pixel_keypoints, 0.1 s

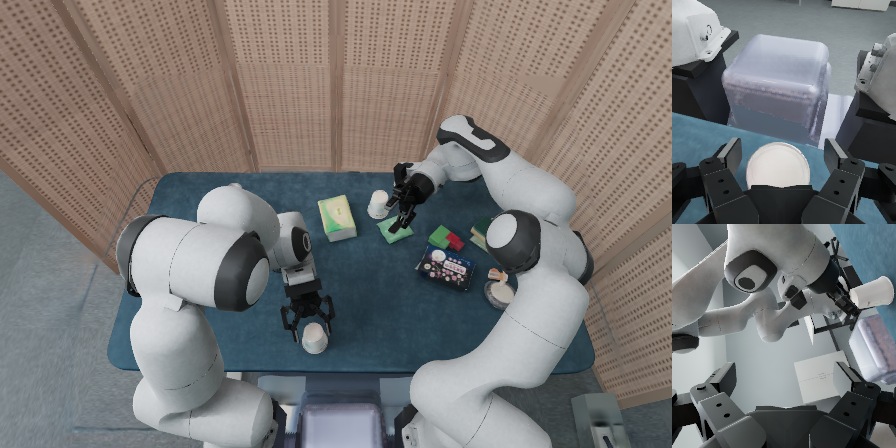R 142 -11 1041, -64 65 -41, 20 66 72, 85. L -62 296 1060, 20 98 6, -97 21 -14, 72. Camera 1145, -1 -53 -85

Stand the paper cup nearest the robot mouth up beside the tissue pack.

L471615509462685510498671511
